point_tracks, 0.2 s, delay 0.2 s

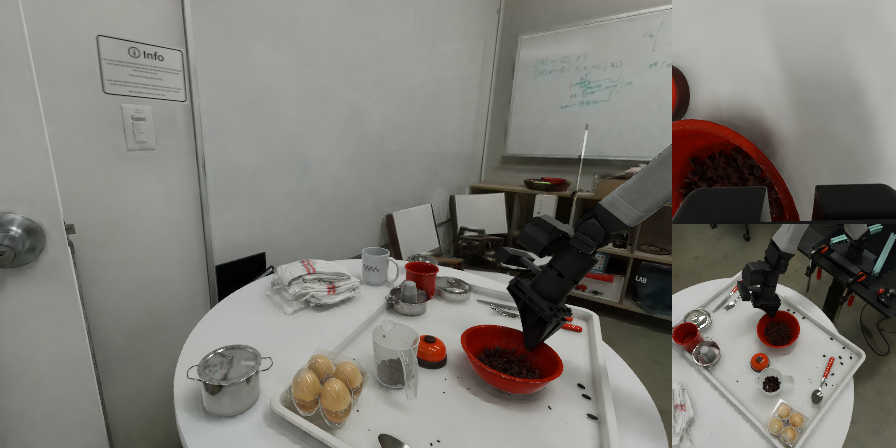R 370 229 625, -41 82 39, 83 17 52, 3. Camera 424, 1 -97 -25
0: (576.6, 298.6, 0.579)
1: (529.1, 345.5, 0.619)
2: (535.4, 345.2, 0.631)

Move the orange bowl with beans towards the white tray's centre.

0: (577.0, 299.4, 0.576)
1: (529.7, 346.7, 0.616)
2: (535.2, 346.5, 0.627)
